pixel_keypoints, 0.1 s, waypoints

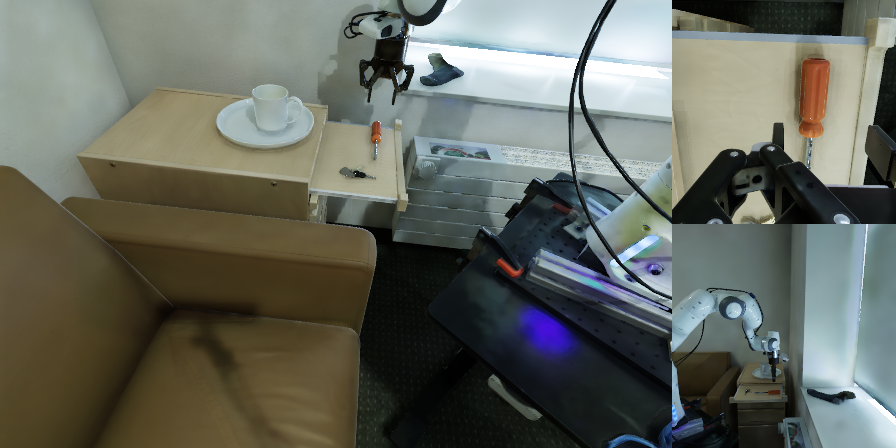R 124 -341 898, -6 69 72, 99 12 -3, 63. Camera 519, 6 -69 -72

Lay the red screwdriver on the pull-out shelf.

R554238482533306484561310484
